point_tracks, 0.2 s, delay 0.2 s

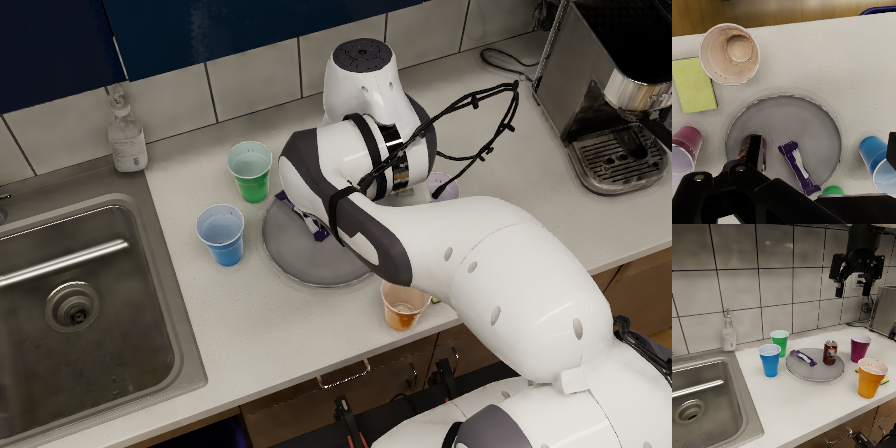R 21 -10 1136, -2 54 84, -96 22 -17, 86. Camera 1427, 0 -53 -85
0: (353.0, 170.5, 1.035)
1: (382.9, 209.9, 1.145)
2: (316.1, 225.2, 1.127)

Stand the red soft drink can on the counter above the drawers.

0: (361.9, 167.9, 1.111)
1: (387.9, 199.6, 1.226)
2: (326.0, 215.1, 1.208)
